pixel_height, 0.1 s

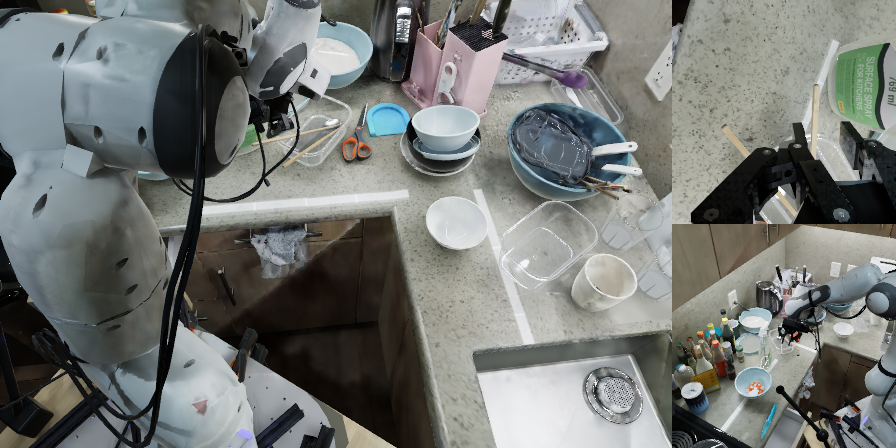R -144 734 723, -26 95 14, -45 -25 85, 34. Camera 880, 0 84 54, 100 0 0

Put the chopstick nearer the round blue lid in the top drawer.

R269126142501498501499
